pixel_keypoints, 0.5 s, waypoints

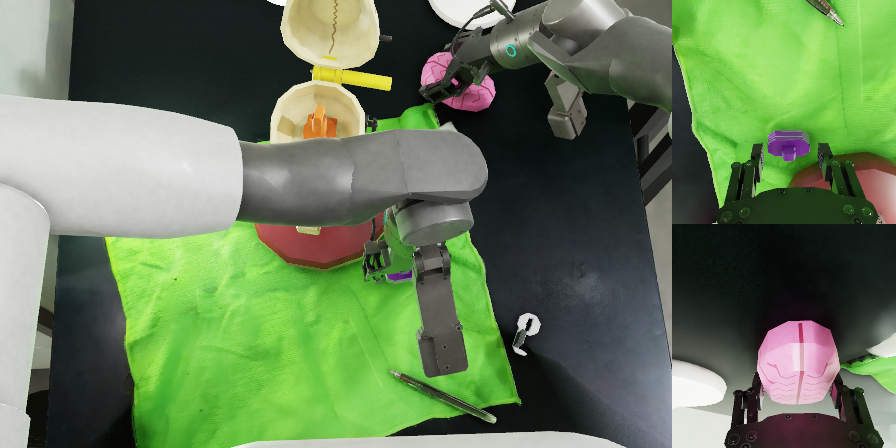R 133 -193 982, -44 2 90, -50 83 -26, 60. L 76 51 881, 1 30 95, -98 19 -5, 51. Camera 891, 0 -31 -95

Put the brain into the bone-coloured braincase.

R664242500612256495598290505 L576519477534575480600554480
